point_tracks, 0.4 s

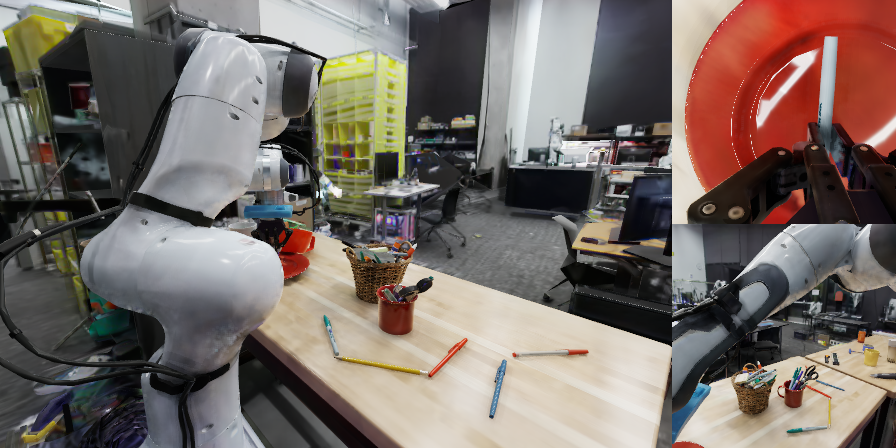R -198 101 1037, 2 98 22, -100 2 0, 10. Camera 409, 0 -97 -24
0: (271.3, 218.7, 1.011)
1: (278.3, 255.6, 1.037)
2: (268.9, 255.8, 1.037)

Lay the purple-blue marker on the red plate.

0: (272.3, 229.9, 1.029)
1: (277.2, 265.7, 1.058)
2: (271.1, 265.7, 1.058)
